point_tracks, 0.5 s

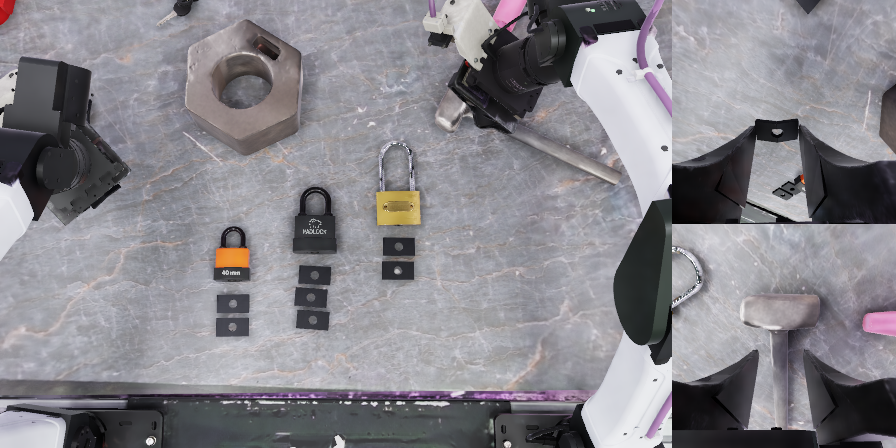R 194 -157 836, -40 2 92, 45 -87 22, 48. L -292 -47 787, -25 -9 96, 74 -66 13, 43. Camera 851, 0 -15 -99
0: (551.7, 81.8, 0.726)
1: (475.8, 124.4, 0.829)
2: (496.6, 81.1, 0.843)
10: (82.5, 189.8, 0.671)
11: (115.7, 169.1, 0.791)
12: (75.0, 202.5, 0.783)

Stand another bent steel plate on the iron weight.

0: (551.9, 81.8, 0.726)
1: (475.8, 124.5, 0.829)
2: (496.6, 81.1, 0.843)
10: (126.8, 149.9, 0.626)
11: (166.0, 137.3, 0.745)
12: (123.6, 154.7, 0.741)
